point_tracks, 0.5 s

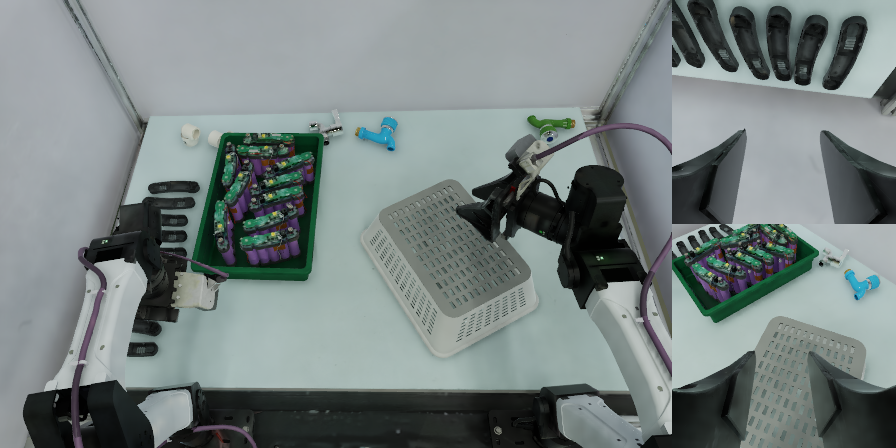R 218 -38 823, -74 -42 53, 65 -65 39, 42. L -357 125 917, -20 37 91, -4 92 -39, 60. Camera 963, -6 -54 -84
0: (543.1, 232.2, 0.759)
1: (461.0, 212.7, 0.810)
2: (482.3, 188.0, 0.835)
10: (124.3, 275.2, 0.808)
11: (131.8, 316.2, 0.902)
12: (140.4, 272.8, 0.933)

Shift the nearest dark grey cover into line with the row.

0: (543.1, 232.2, 0.759)
1: (461.0, 212.7, 0.810)
2: (482.3, 187.9, 0.835)
10: (121.4, 272.1, 0.802)
11: (128.6, 314.3, 0.894)
12: (135.8, 270.4, 0.925)
